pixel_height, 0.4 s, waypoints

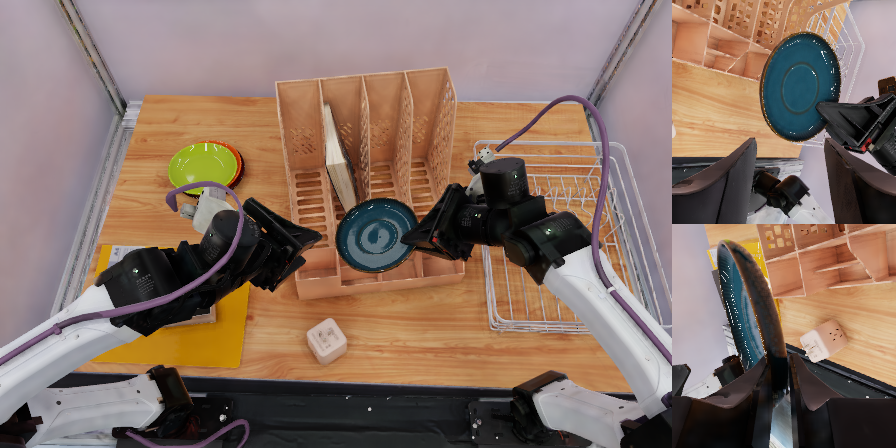R 113 725 410, -62 63 48, 65 75 -15, 11. L -58 667 364, 44 55 71, 50 -81 31, 46. Camera 961, -1 86 52, 100 1 0

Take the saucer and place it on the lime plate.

R407230257504500511489 L303246292500500499501
